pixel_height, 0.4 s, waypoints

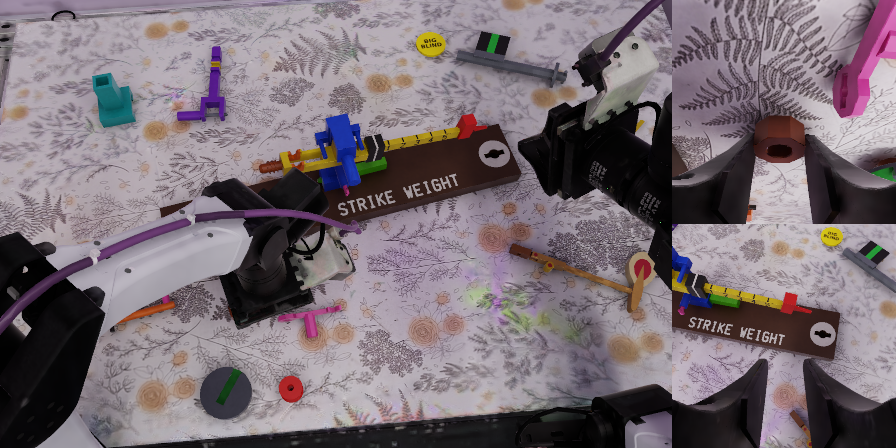R 214 569 365, -43 39 81, 88 0 47, 28. L -128 795 249, -1 100 1, 37 1 -93, 34. Camera 813, -1 91 42, 100 1 0

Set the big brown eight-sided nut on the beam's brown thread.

R539138244501501500501 L242301045499500500466
